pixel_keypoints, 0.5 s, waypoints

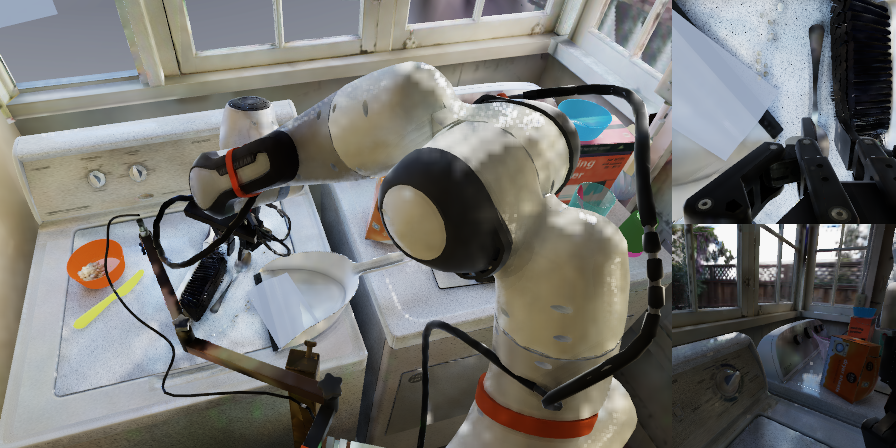R -207 57 967, -20 73 66, -92 -36 12, 18. Camera 869, 2 -68 -73

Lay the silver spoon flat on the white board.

R401526577405589569388578569
